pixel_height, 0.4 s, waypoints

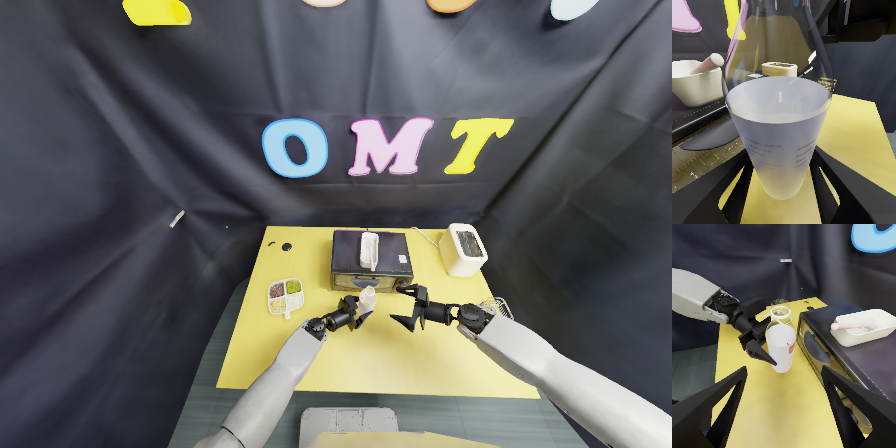R 198 707 274, -85 38 37, 40 -1 92, 89. L 108 807 305, 86 20 47, 48 -1 -88, 59. Base. Camera 995, 0 75 66, 100 0 0

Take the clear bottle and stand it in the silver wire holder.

R396303287500498500501 L368304191500502500496 B500500500
